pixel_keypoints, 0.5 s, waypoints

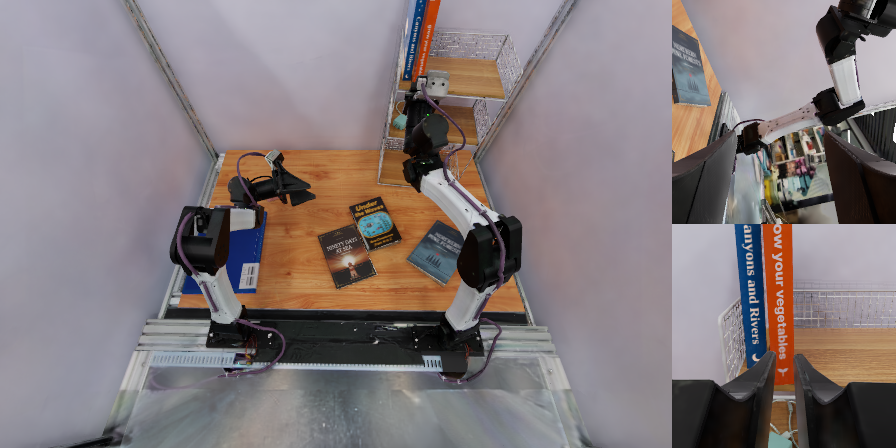R 218 -364 678, 12 -99 3, 99 12 -9, 12. L -81 -99 777, 97 -24 -3, -11 -31 -95, 61. Camera 864, -1 -51 -86

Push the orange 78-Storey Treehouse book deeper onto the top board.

R579342531578275531588277532 L433464500470441505475457495
